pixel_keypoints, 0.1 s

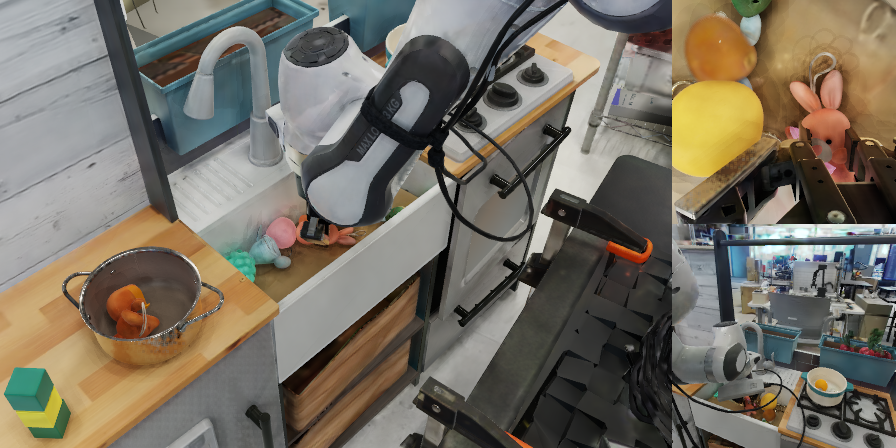R -16 12 1017, 1 56 83, -23 81 -54, 24. Camera 823, 0 -69 -72

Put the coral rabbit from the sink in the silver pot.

R488436500492505493489523506
